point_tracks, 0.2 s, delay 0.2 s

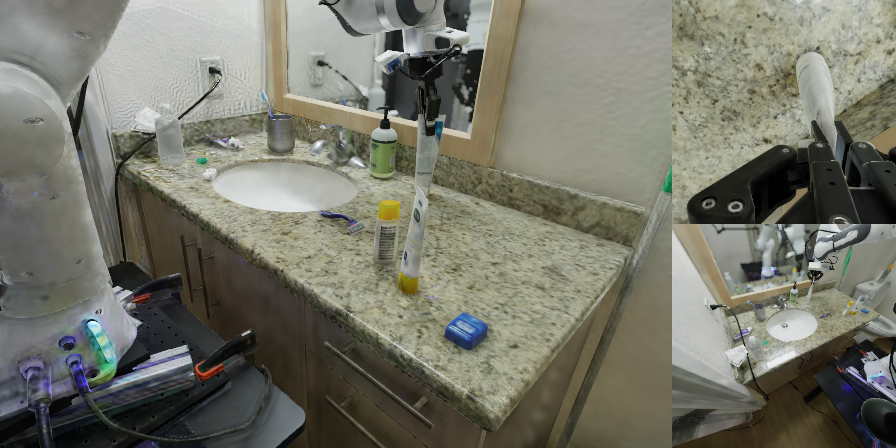R 214 -218 949, 15 88 45, -3 -45 89, 10. Camera 388, 2 -89 -45
0: (426.3, 74.9, 0.895)
1: (430.8, 131.0, 0.935)
2: (427.7, 127.7, 0.962)

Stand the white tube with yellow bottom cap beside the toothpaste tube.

0: (426.1, 73.7, 0.894)
1: (432.3, 131.5, 0.921)
2: (426.3, 125.3, 0.975)
